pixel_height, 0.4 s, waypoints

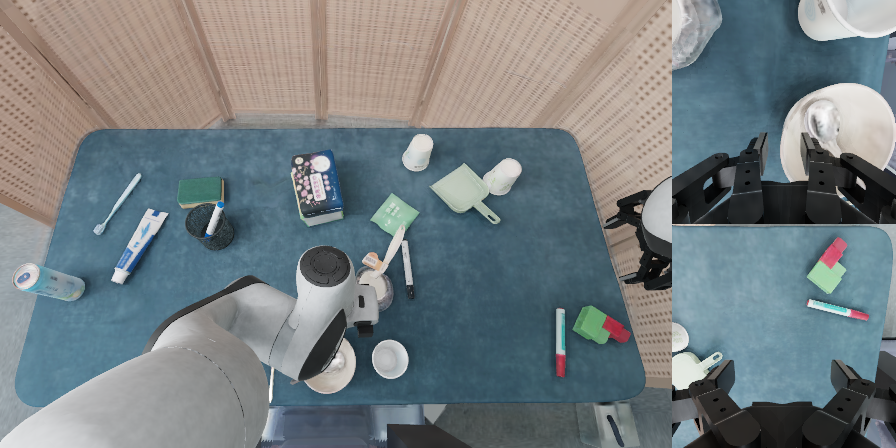R 480 579 175, 0 100 0, 2 0 -100, 85. L -10 797 58, 0 98 -20, 3 -20 -98, 30. Camera 856, 1 93 36, 100 -1 0

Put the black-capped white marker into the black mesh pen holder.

R619252277500500500499 L327333062500501500499
